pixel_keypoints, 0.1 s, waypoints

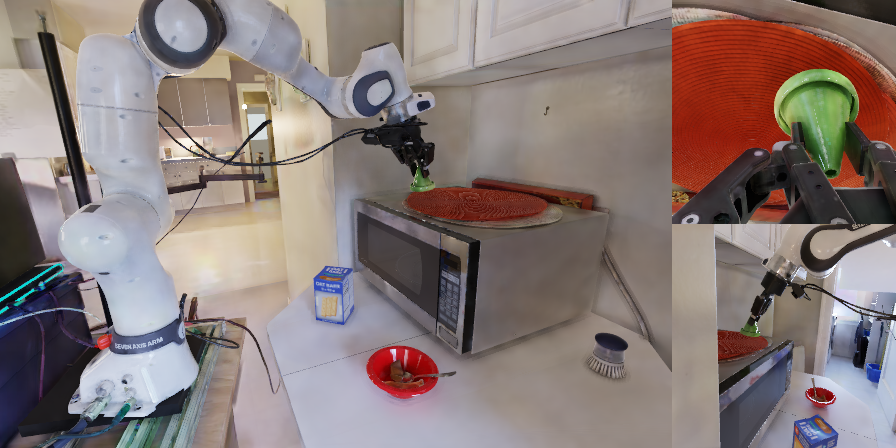R 237 -144 920, 41 76 50, -58 -20 79, 35. Camera 537, -4 -96 -27

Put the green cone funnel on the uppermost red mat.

R583365544596421561590419530
